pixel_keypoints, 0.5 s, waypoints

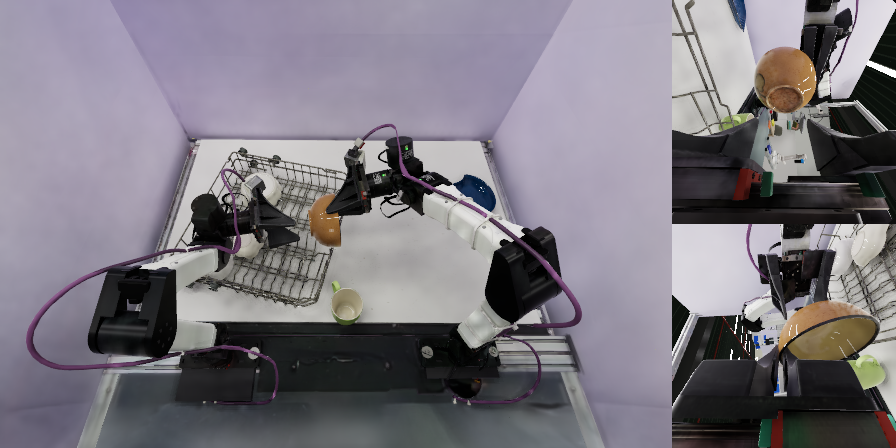R -10 -34 671, -97 22 5, 14 44 89, 7. L -105 11 719, 98 -15 9, 1 -46 -89, 83. Camera 857, 0 -51 -86

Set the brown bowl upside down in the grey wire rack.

R548459502495475507497481498 L415509507463481500467513509
